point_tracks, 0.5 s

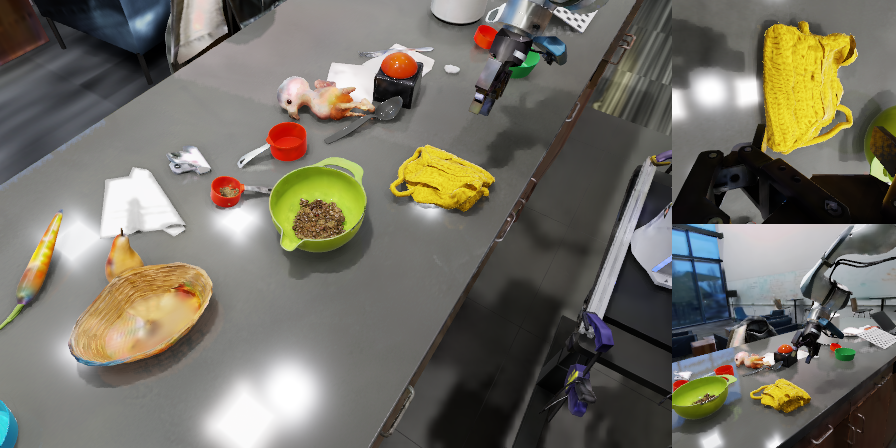R 297 -229 939, -34 87 37, -49 17 -86, 89. Camera 743, 0 -61 -80
0: (505.7, 57.0, 0.895)
1: (483.5, 115.5, 0.985)
2: (472.2, 113.4, 0.892)

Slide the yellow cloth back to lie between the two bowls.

done
